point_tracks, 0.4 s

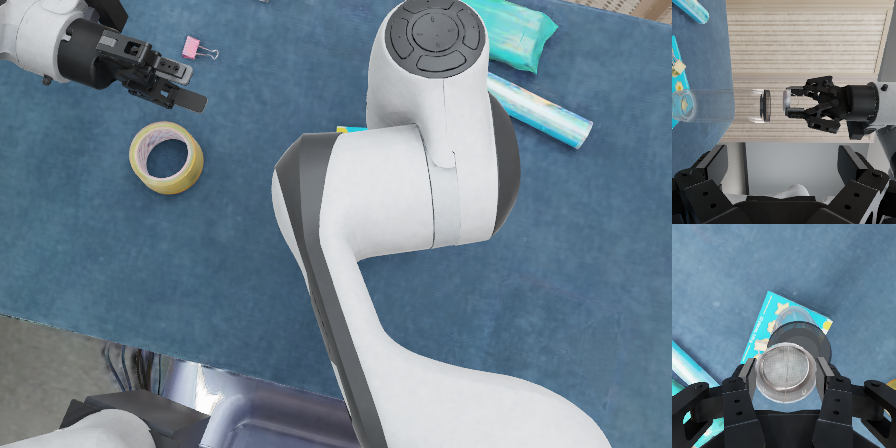R 75 -70 815, 2 18 98, -93 36 -5, 45. L -169 -158 852, 94 34 -7, 0 -19 -98, 85. Camera 1086, 0 -19 -98
0: (410.4, 129.4, 0.697)
1: (428.5, 152.6, 0.817)
2: (375.3, 172.7, 0.814)
10: (100.4, 57.7, 0.861)
11: (183.9, 72.8, 0.801)
12: (201.3, 106.1, 0.904)

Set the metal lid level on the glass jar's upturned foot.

0: (401.9, 138.4, 0.717)
1: (403.2, 166.8, 0.835)
2: (383.0, 174.5, 0.834)
10: (100.3, 57.6, 0.861)
11: (183.8, 72.8, 0.801)
12: (201.2, 106.0, 0.904)
